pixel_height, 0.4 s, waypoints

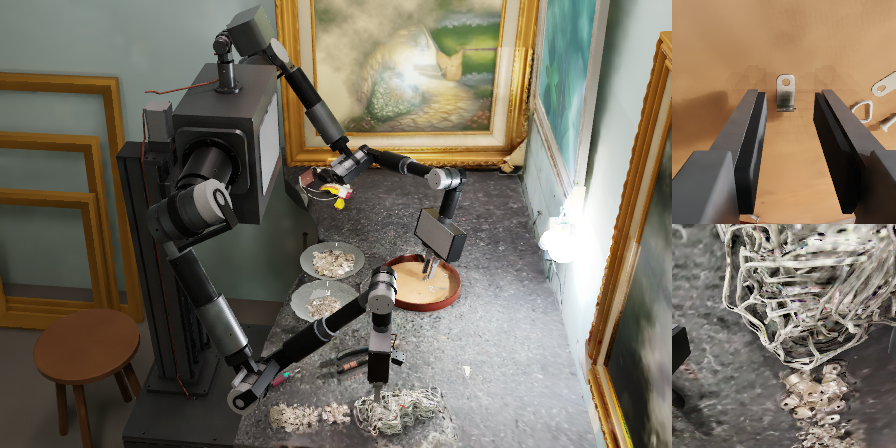R 94 1203 1141, -1 100 0, -10 0 -99, 82. L 256 1259 1606, -21 97 -12, 50 0 -87, 19. Camera 1287, 0 56 83, 100 0 0

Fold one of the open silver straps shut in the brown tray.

R378382084 L427269039515501476499
